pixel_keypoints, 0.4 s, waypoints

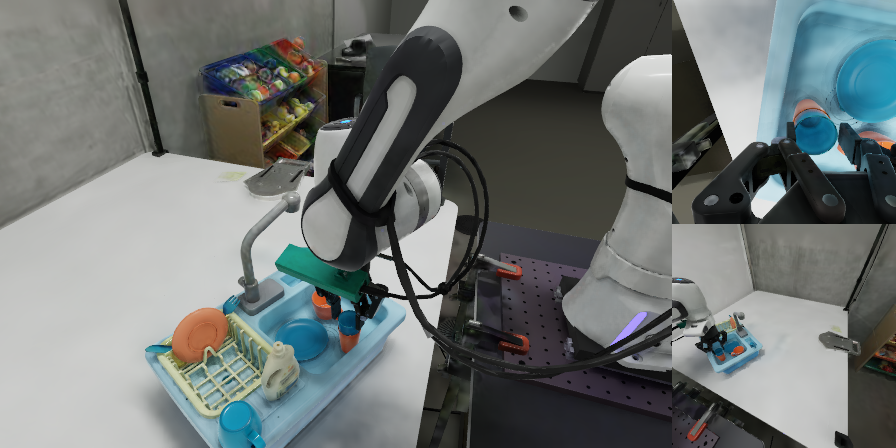R 21 162 675, 3 85 53, -83 -27 48, 46. Camera 640, 0 -82 -57

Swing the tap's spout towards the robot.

R514548489533644487496620493
